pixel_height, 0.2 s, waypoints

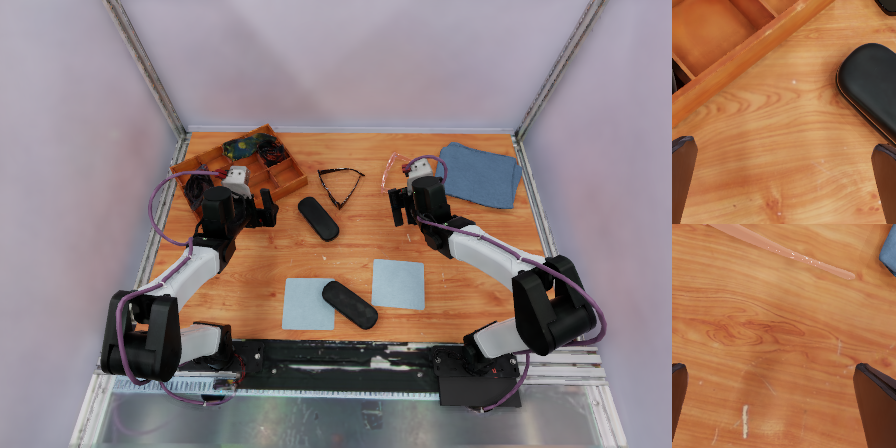R 197 833 539, -8 54 84, 96 -18 20, 83. L -212 822 531, 25 41 87, 96 -18 -20, 88. Camera 957, -1 87 50, 100 1 0

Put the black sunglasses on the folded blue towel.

R403197137502505500499 L265202145491509493495
